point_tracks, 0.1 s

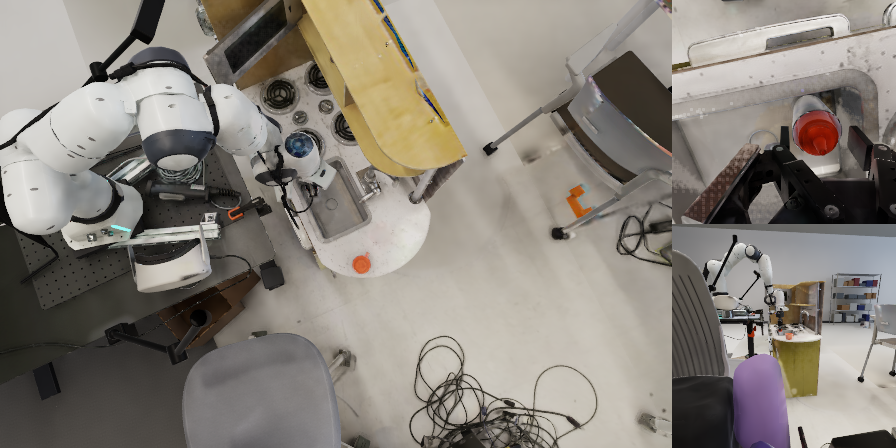R -81 -127 1411, 1 20 98, -26 -95 19, 56. Camera 1375, 0 -20 -98
0: (308.1, 172.6, 1.294)
1: (313.6, 195.5, 1.404)
2: (307.8, 173.3, 1.419)

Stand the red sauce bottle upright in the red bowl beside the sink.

0: (308.1, 172.6, 1.294)
1: (313.5, 194.8, 1.404)
2: (308.0, 174.0, 1.418)
